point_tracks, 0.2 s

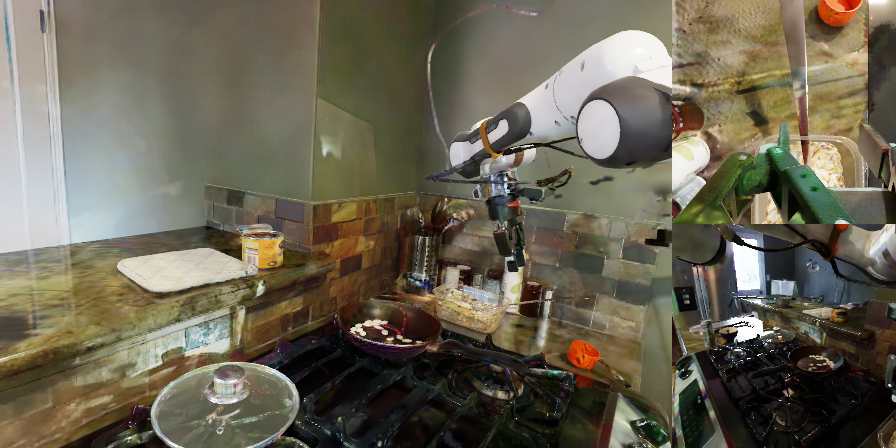R 426 98 946, 21 98 0, -64 14 -76, 54. Camera 413, 6 -98 -18
0: (506.0, 215.6, 0.947)
1: (521.4, 262.2, 0.974)
2: (512.1, 268.9, 0.918)

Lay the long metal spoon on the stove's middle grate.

0: (497.0, 219.4, 0.969)
1: (512.4, 264.9, 0.994)
2: (506.1, 270.9, 0.939)
